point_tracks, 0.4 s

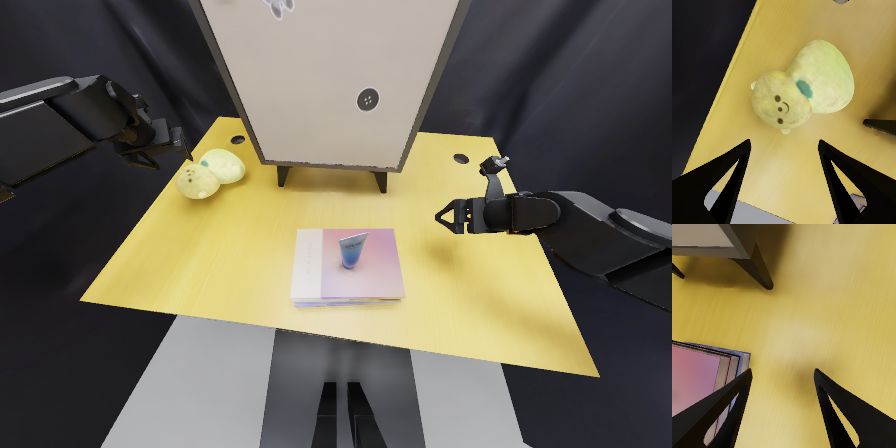R 267 -17 432, -27 0 96, 96 -5 27, 70. L -416 -161 479, -9 29 95, 93 -33 18, 78. Base. Camera 503, 0 -50 -87
0: (514.2, 214.0, 0.316)
1: (436.4, 217.5, 0.420)
2: (467.6, 216.1, 0.444)
10: (126.8, 123.2, 0.365)
11: (193.2, 155.9, 0.488)
12: (151.5, 166.0, 0.470)
base: (0.000, 0.000, 0.000)

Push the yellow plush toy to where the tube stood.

0: (514.3, 214.0, 0.316)
1: (436.4, 217.5, 0.419)
2: (467.7, 216.1, 0.444)
10: (126.8, 123.2, 0.365)
11: (193.5, 155.8, 0.488)
12: (151.2, 166.1, 0.470)
base: (0.021, 0.000, 0.000)
